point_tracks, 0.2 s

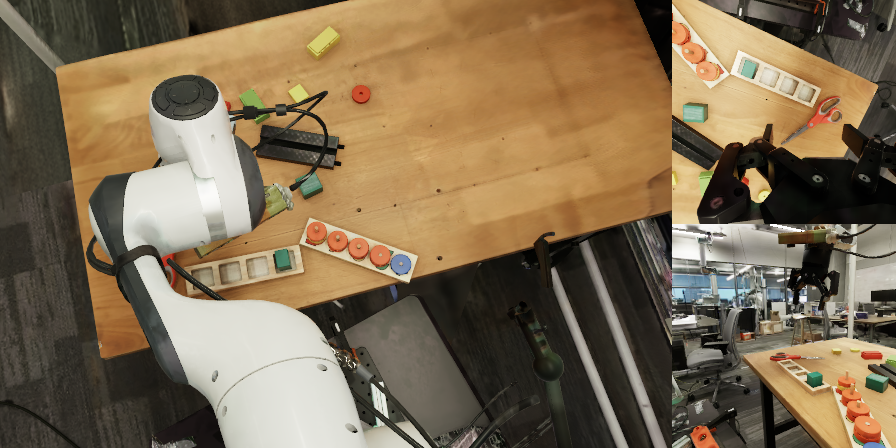R -196 3 954, -10 41 91, -80 50 -32, 81. Camera 1118, 0 -26 -97
0: (201.7, 190.2, 0.845)
1: (237.2, 209.7, 0.970)
2: (180.4, 242.6, 0.938)

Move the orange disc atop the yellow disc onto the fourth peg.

0: (253.2, 190.4, 0.865)
1: (279.8, 197.5, 0.993)
2: (235.3, 241.4, 0.964)
